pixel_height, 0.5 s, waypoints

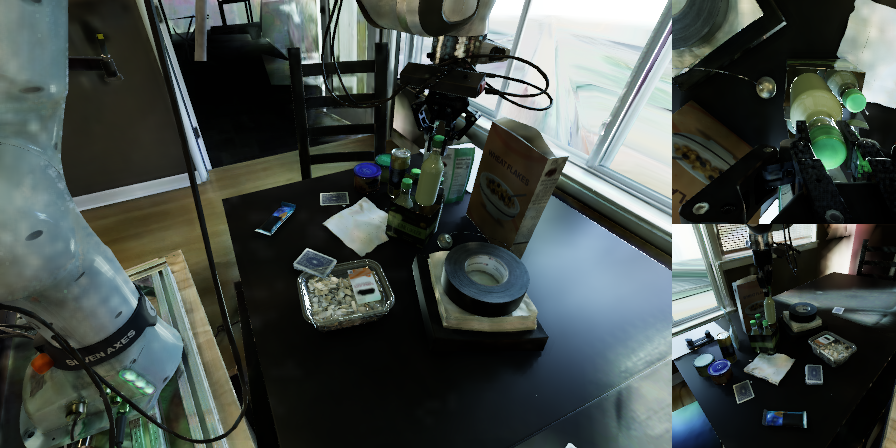R 207 340 642, -1 100 0, -82 0 57, 26. Camera 618, -2 65 76, 100 3 0

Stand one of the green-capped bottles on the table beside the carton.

R411169268501499500474
